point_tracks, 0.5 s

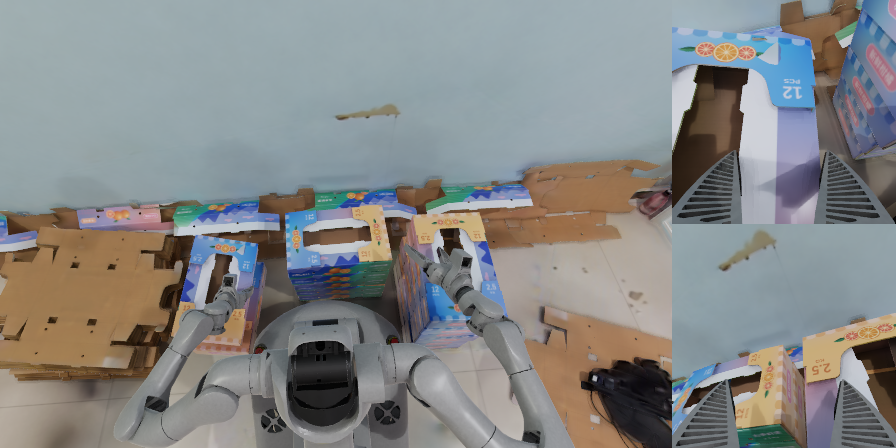R 290 82 1242, -28 -47 84, 92 10 37, 119. L -381 248 1461, -4 -11 99, 99 11 5, 95. Camera 1746, -1 -50 -86
0: (441.8, 269.2, 1.141)
1: (405.2, 247.2, 1.216)
2: (440.1, 250.2, 1.267)
10: (231.7, 296.4, 1.342)
11: (253.6, 288.8, 1.464)
12: (224.1, 285.8, 1.458)

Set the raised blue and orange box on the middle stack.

0: (424.2, 268.2, 1.152)
1: (388.2, 243.4, 1.208)
2: (420.4, 247.3, 1.277)
10: (232.1, 296.7, 1.338)
11: (251.6, 287.6, 1.462)
12: (223.4, 284.4, 1.449)
